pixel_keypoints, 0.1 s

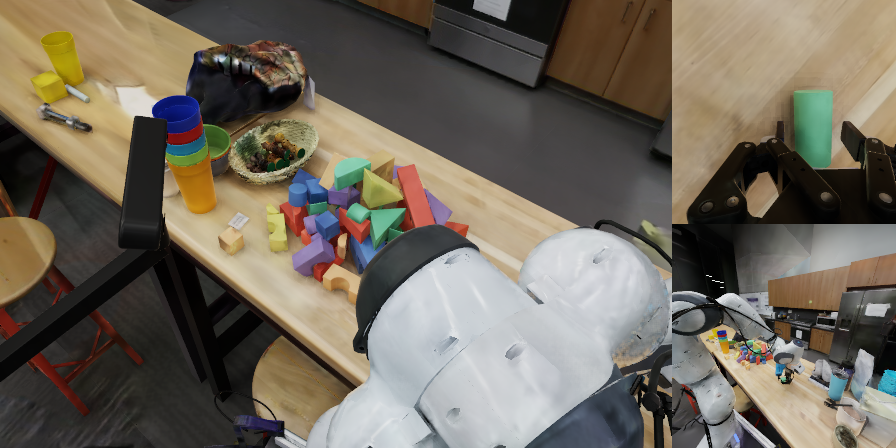R 391 249 930, -19 49 85, -5 -87 49, 61. Camera 875, 1 -68 -73

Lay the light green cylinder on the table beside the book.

R767682505731743509720677504
